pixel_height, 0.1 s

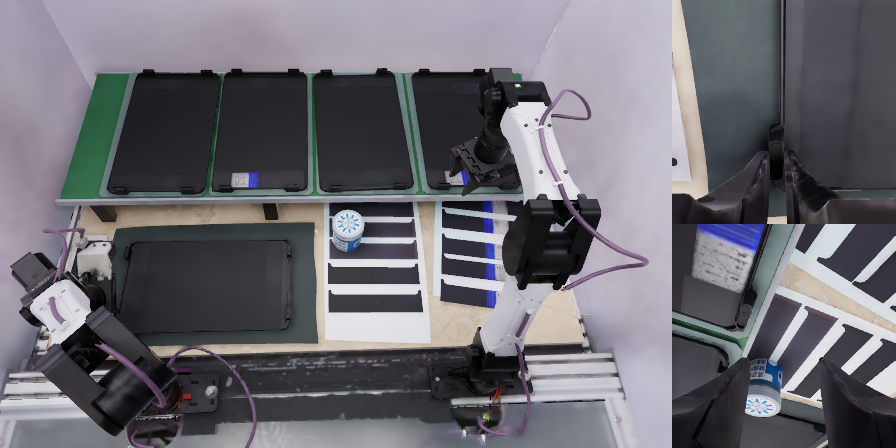R 285 788 557, 7 99 11, 41 7 -91, 44. L -426 937 316, 1 91 42, 100 -3 4, 10. Camera 963, 3 87 50, 100 -3 0

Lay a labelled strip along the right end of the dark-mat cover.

R471199159501443501512 L112313031500500500519
